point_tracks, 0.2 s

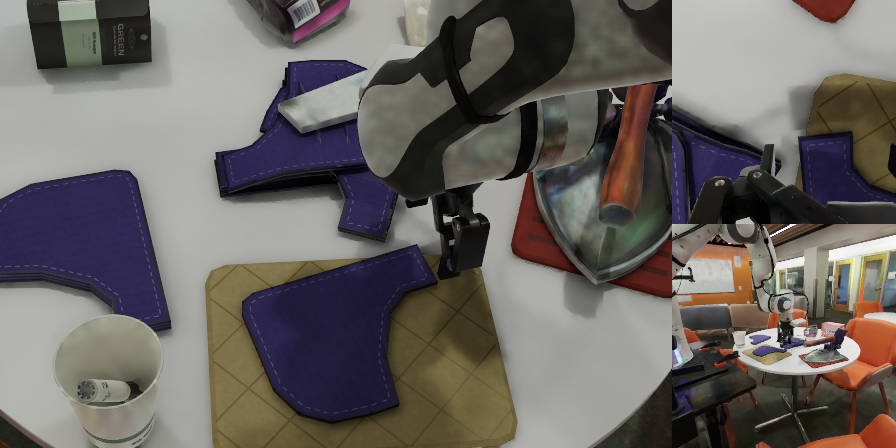R 94 15 1037, -8 62 78, 29 76 -58, 86. Camera 871, 8 -61 -79
0: (451.2, 157.5, 0.943)
1: (413.4, 199.0, 1.068)
2: (451.0, 282.4, 1.006)

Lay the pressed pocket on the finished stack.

0: (440.2, 174.5, 0.946)
1: (398.8, 212.5, 1.070)
2: (444.4, 295.8, 1.012)
